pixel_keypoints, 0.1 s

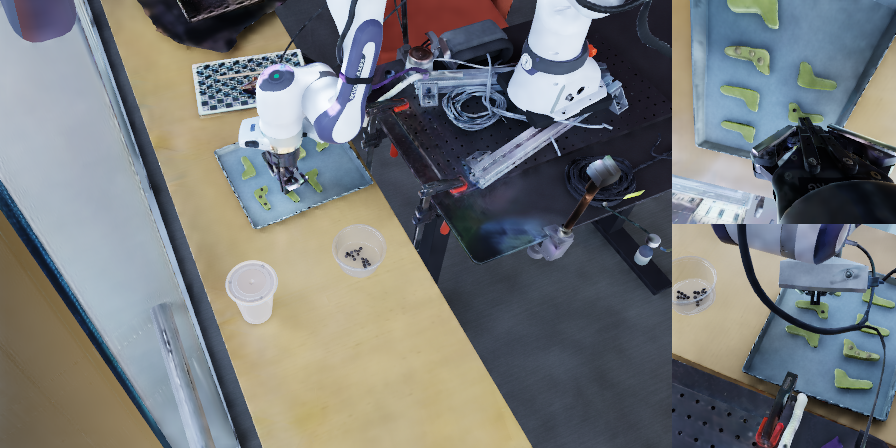R -115 -84 1548, 0 57 82, 69 60 -42, 6. Camera 1241, 0 -58 -82

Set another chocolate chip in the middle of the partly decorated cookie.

R447395500445438502456454498
